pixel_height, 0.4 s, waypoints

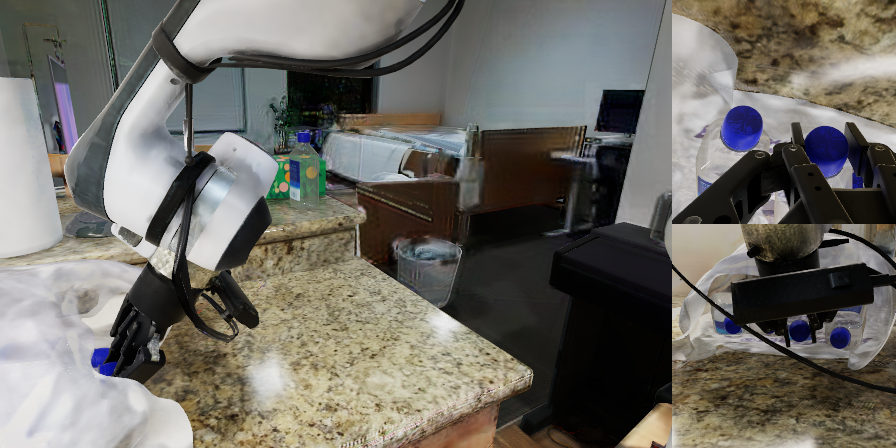R -279 352 430, -54 83 -15, 51 17 -84, 32. Camera 391, 0 31 95, 100 -2 0

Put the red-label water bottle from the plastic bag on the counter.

R251356051487544495468
